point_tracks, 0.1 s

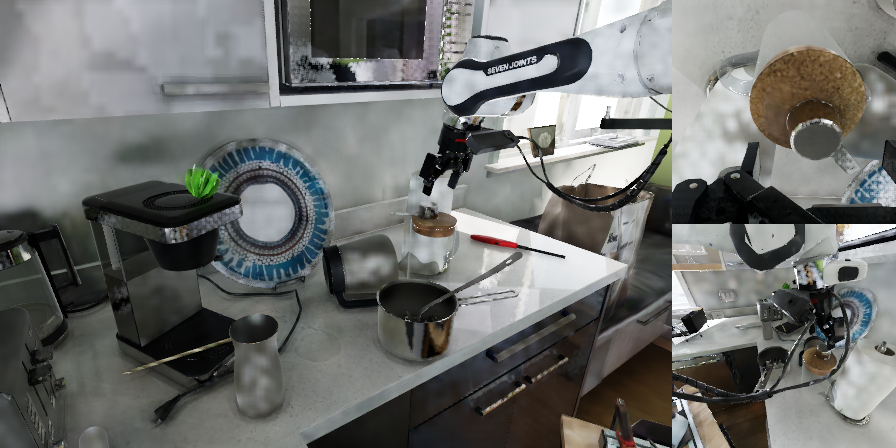R 250 -80 949, -15 83 55, -81 22 -55, 87. Camera 559, -1 -93 -37
0: (454.2, 145.0, 0.884)
1: (452.9, 187.5, 0.979)
2: (423.8, 195.2, 0.920)

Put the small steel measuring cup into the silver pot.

0: (454.4, 143.8, 0.888)
1: (452.6, 186.1, 0.983)
2: (423.9, 193.7, 0.924)
